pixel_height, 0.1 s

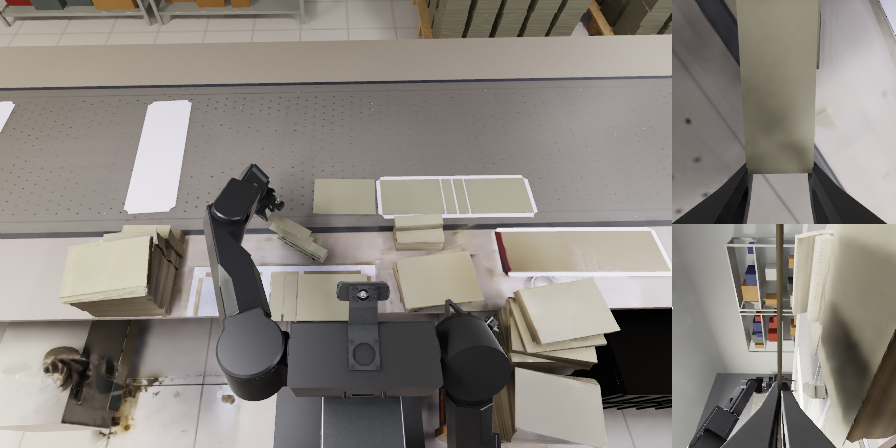R 320 1118 384, -30 -1 95, -1 100 1, 2. L -240 1167 719, 23 96 -14, -52 0 -85, 37. Camera 1249, -1 86 50, 100 1 0

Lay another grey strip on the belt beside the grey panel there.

R449304131500500500498 L267214083500499500490
